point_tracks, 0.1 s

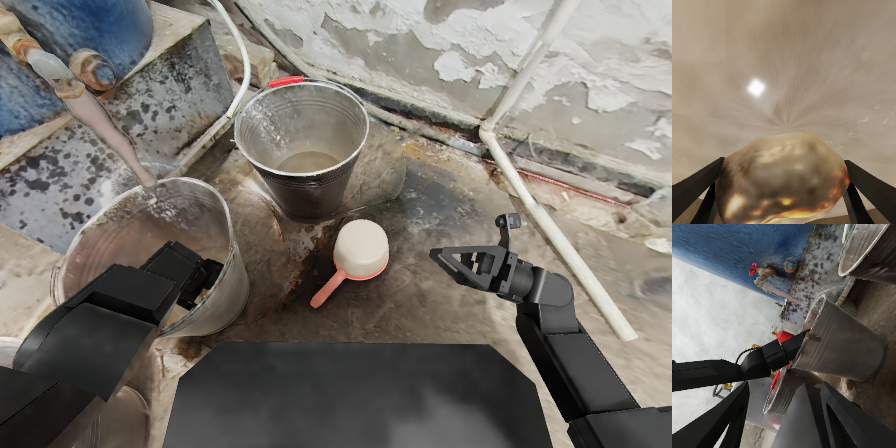R 176 50 492, -94 -34 4, -1 12 99, 56. L -330 183 790, 9 57 81, 43 -76 49, 83. Base. Camera 823, -1 -50 -87
0: (512.5, 279.4, 0.488)
1: (451.4, 253.7, 0.455)
2: (434.8, 254.7, 0.530)
10: (188.9, 273.3, 0.692)
11: (223.1, 276.7, 0.815)
12: (198.5, 310.8, 0.765)
base: (0.000, 0.000, 0.000)

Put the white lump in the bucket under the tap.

0: (512.5, 279.3, 0.488)
1: (451.5, 253.7, 0.454)
2: (434.8, 254.7, 0.530)
10: (188.8, 273.0, 0.692)
11: (224.9, 273.8, 0.819)
12: (196.3, 313.4, 0.761)
